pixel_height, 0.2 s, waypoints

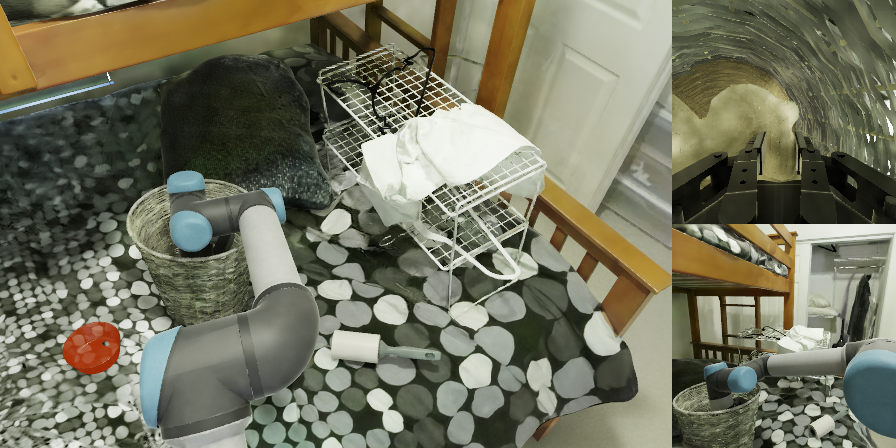R -309 1027 707, 0 95 -31, -6 -31 -95, 24. Camera 1106, 0 74 67, 100 0 0

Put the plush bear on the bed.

R203288099499500501476
